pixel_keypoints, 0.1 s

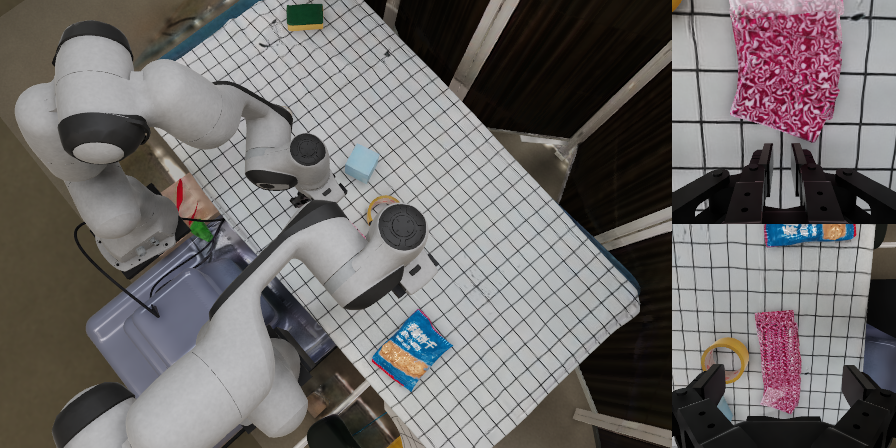R 94 71 1041, 0 20 98, -77 63 -13, 85. L -58 -70 1341, 0 24 97, -77 61 -15, 15. Camera 1345, 0 -23 -97

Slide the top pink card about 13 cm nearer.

L477439501475466502483457501
